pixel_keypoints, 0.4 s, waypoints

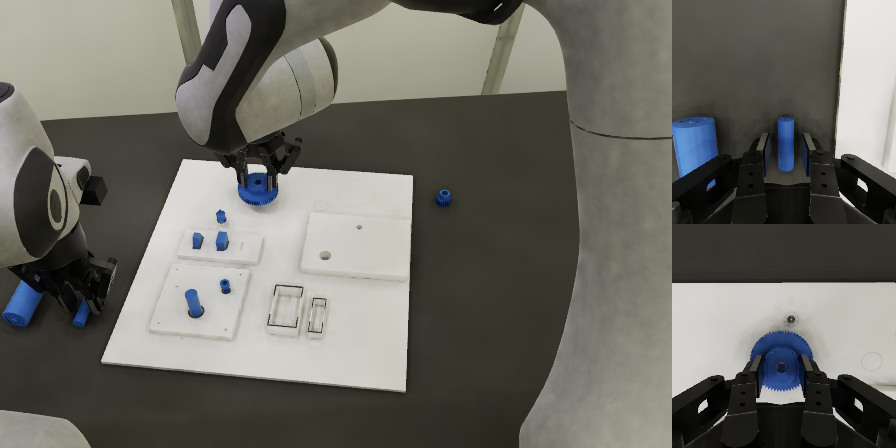R -119 -71 941, -6 60 80, 99 11 -2, 31. L -337 101 824, 0 67 74, 99 8 -7, 29. Camera 702, 0 -67 -74

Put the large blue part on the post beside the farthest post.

R416345509415431508427432509 L217525500265615500230611500
